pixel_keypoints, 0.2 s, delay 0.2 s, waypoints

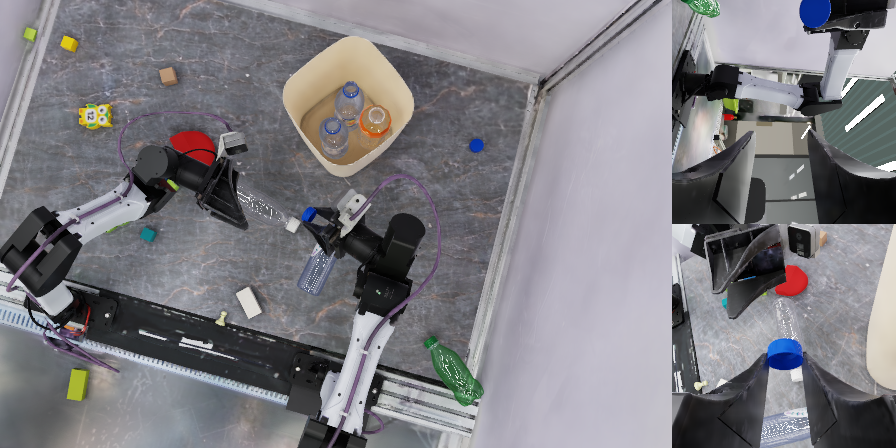R -41 -13 1117, -79 -54 27, 61 -74 29, 29. L -175 -11 1154, 90 43 -8, 1 -22 -97, 46. Camera 1382, 0 -6 -100

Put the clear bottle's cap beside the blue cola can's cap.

R564535479512483504520474498 L349450501403483499407497504
